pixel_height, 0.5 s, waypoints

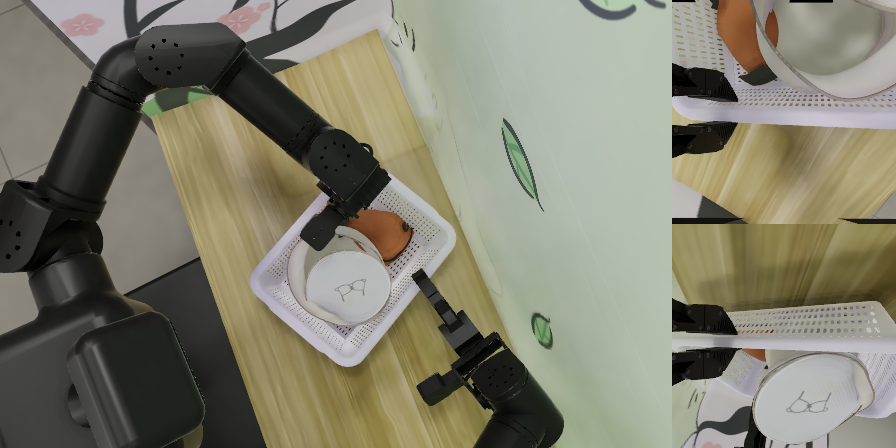R 164 1136 70, -41 56 72, -45 -81 38, 16. L -1 1133 257, -7 96 26, -75 -22 62, 26. Camera 1243, 0 99 16, 100 0 0

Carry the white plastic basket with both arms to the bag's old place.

R422281092500501500484 L337188095500500501474
